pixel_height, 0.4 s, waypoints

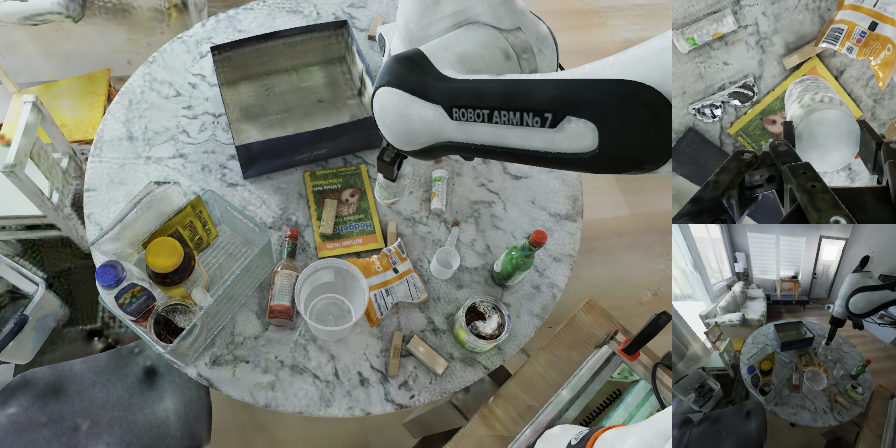R 111 608 412, -1 100 -2, -50 -2 -87, 47. Camera 848, 2 89 45, 100 -3 0

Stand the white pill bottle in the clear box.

R294194263501497498460
